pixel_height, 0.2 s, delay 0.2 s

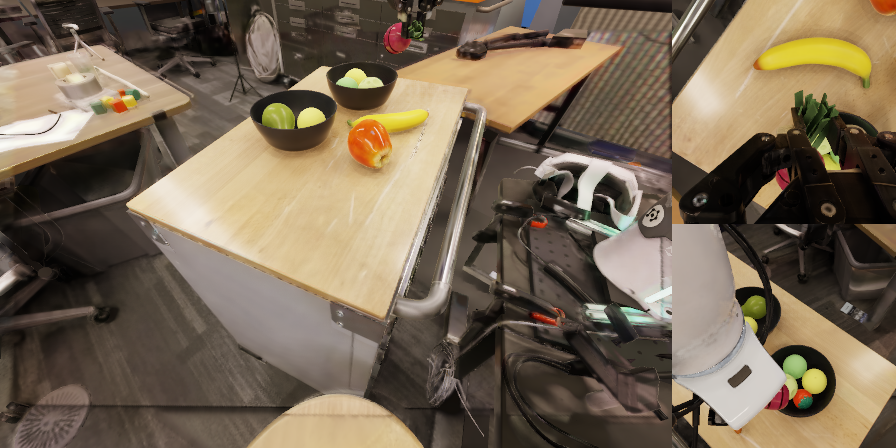R 137 130 592, 4 100 -3, -96 3 -27, 23. Camera 305, -1 74 67, 100 2 0

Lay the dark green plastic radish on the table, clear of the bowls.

R432038152513496507477
